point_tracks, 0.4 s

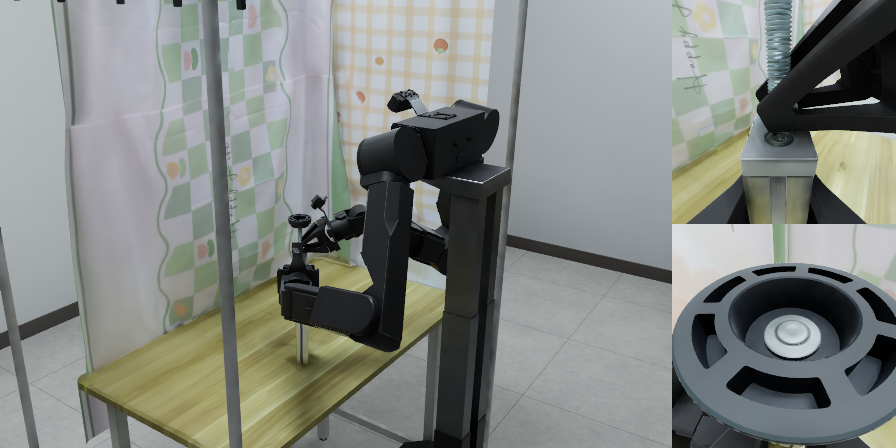R -89 58 1758, -91 42 -1, -16 -34 93, 20. L -90 111 1774, 2 -35 94, 100 1 -2, 30. Camera 979, 0 -94 -34
0: (343.7, 226.8, 1.758)
1: (301.8, 249.8, 1.739)
2: (299.9, 244.0, 1.776)
10: (297.2, 287.8, 1.662)
11: (310.6, 267.6, 1.774)
12: (291.0, 267.4, 1.775)

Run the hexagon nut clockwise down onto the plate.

0: (343.6, 225.4, 1.754)
1: (300.8, 248.4, 1.728)
2: (299.2, 239.2, 1.788)
10: (297.6, 287.8, 1.662)
11: (305.2, 267.6, 1.774)
12: (297.4, 267.5, 1.774)
